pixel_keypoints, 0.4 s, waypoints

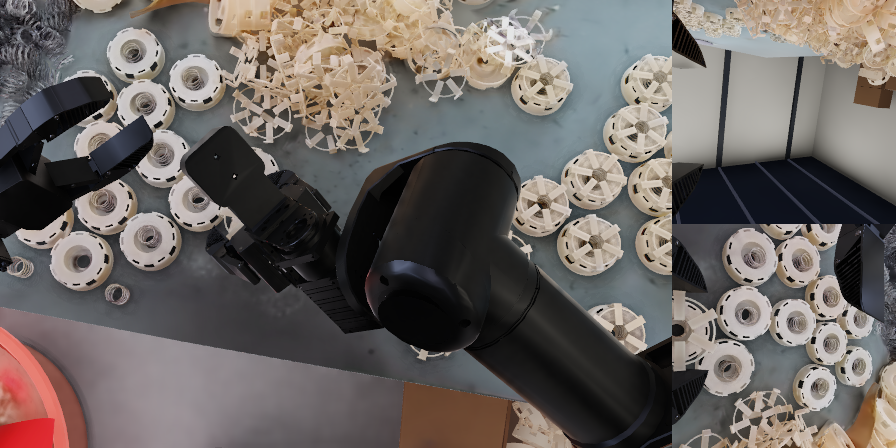R -96 -12 691, -42 -19 89, 68 -71 17, 62. L -180 -102 575, 83 -56 0, -17 -25 -95, 76. Camera 745, 0 -23 -97

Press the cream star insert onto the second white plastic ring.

R454531557392530550436462546 L184442500270291504319357497
